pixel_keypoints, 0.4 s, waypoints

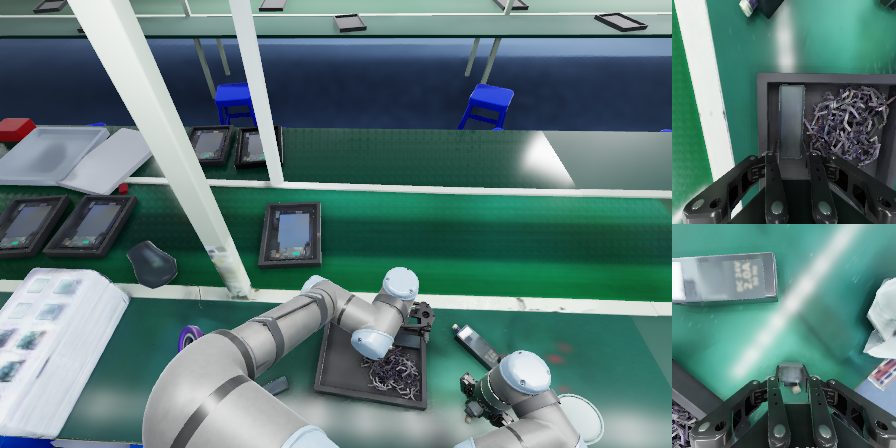R 359 472 834, 2 65 76, 59 61 -53, 35. L 148 326 937, 2 64 77, -13 76 -64, 37. Camera 965, -2 -64 -76

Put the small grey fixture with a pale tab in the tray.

R656754488637765479643776501 L555642500551686495551649504
